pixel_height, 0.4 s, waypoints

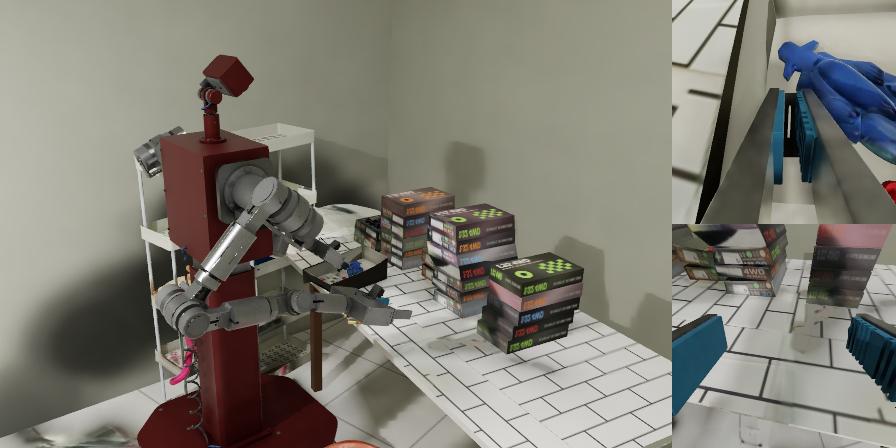R 149 744 1418, 75 35 56, 60 -1 -80, 74. L 24 843 1914, 58 64 50, 62 6 -78, 7. Camera 879, 0 34 94, 100 0 0

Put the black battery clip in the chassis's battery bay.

R395308133500500500500 L344261048500500500495
